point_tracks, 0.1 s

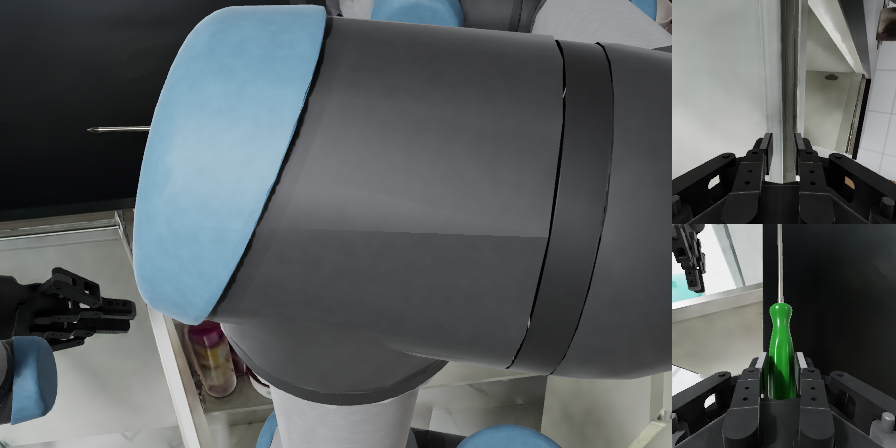R -61 -125 842, -60 51 62, -8 -80 59, 24. L -249 104 831, 85 11 51, 45 -66 -61, 20. Camera 696, 0 -59 -81
0: (346.2, 44.9, 0.768)
1: (283.4, 128.6, 0.829)
2: (282.0, 101.2, 0.855)
10: (-1.1, 311.2, 0.770)
11: (119.5, 306.2, 0.819)
12: (110.2, 326.7, 0.843)

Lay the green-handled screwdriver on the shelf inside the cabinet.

0: (351.5, 52.1, 0.766)
1: (290.2, 128.8, 0.836)
2: (289.3, 115.8, 0.848)
10: (-1.1, 311.1, 0.770)
11: (119.5, 306.2, 0.819)
12: (110.2, 326.7, 0.843)
